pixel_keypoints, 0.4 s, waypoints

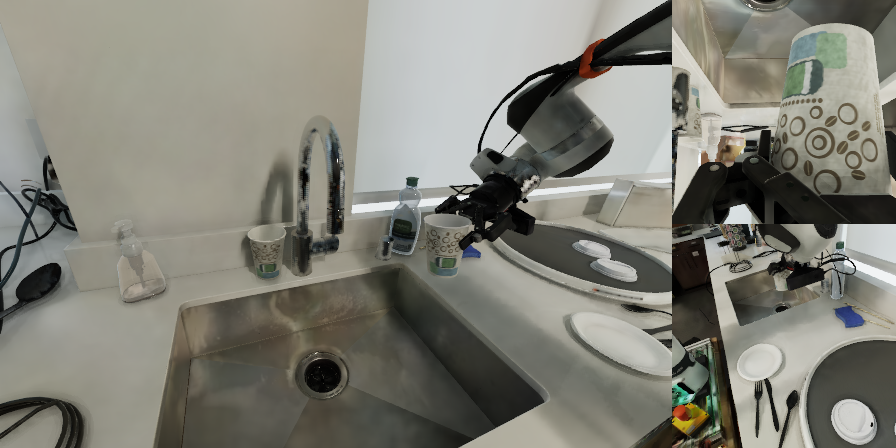R 221 28 546, -78 62 -13, 41 34 -84, 78. Camera 395, 5 -91 -40

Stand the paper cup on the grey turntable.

R663455563608495553650520557
